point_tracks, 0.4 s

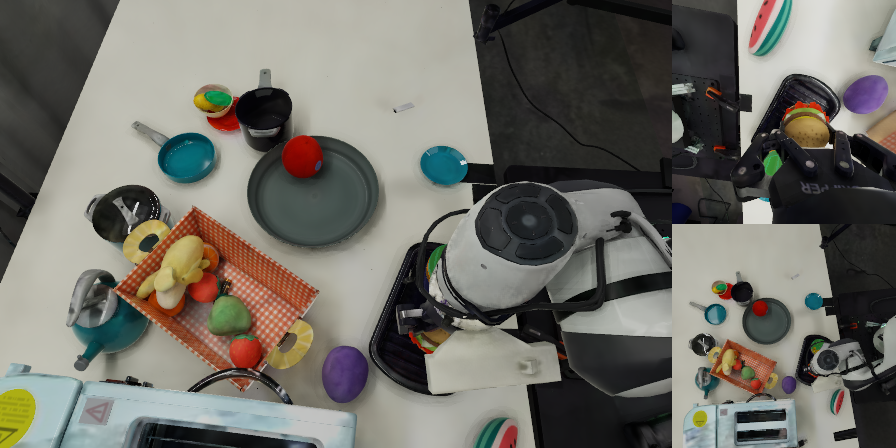R 150 151 629, 2 45 89, -100 9 -2, 66. Camera 731, 0 -46 -89
0: (457.8, 304.4, 0.521)
1: (467.6, 324.5, 0.630)
2: (409.4, 330.2, 0.628)

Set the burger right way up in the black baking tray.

0: (443.3, 317.5, 0.564)
1: (440.7, 336.4, 0.672)
2: (411.6, 339.3, 0.669)
